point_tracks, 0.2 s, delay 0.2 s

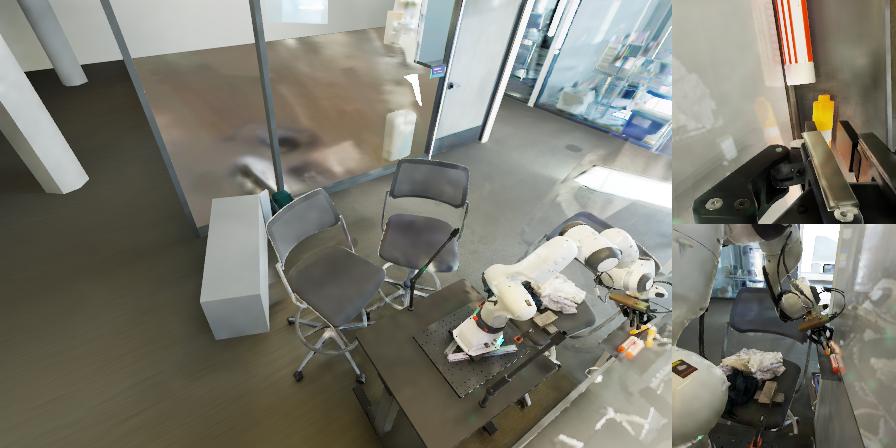R 1385 472 1483, 17 95 27, -30 -21 93, 21. Camera 1484, 0 -75 -66
0: (637.6, 303.1, 1.450)
1: (640.7, 328.2, 1.464)
2: (630.3, 323.7, 1.502)

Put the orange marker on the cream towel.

0: (639.0, 303.9, 1.447)
1: (641.9, 328.8, 1.463)
2: (631.4, 324.2, 1.501)
